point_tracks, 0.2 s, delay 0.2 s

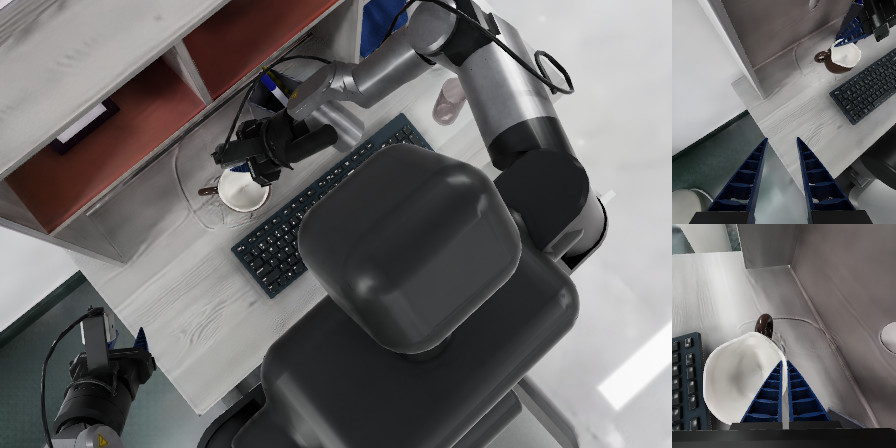R -197 -114 1213, -65 24 72, -35 -94 -1, 5. L -345 185 1031, -7 -46 89, 99 -11 2, 38. Camera 1246, 0 -19 -98
0: (270.6, 145.6, 1.126)
1: (237.3, 171.9, 1.213)
2: (232.8, 159.6, 1.213)
10: (109.5, 385.7, 0.924)
11: (145.5, 334.0, 1.031)
12: (110.6, 337.9, 1.030)

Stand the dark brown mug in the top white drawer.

0: (280.2, 145.3, 1.105)
1: (245.3, 171.2, 1.191)
2: (242.6, 161.2, 1.193)
10: (109.4, 385.9, 0.924)
11: (145.5, 334.1, 1.031)
12: (110.4, 338.1, 1.030)
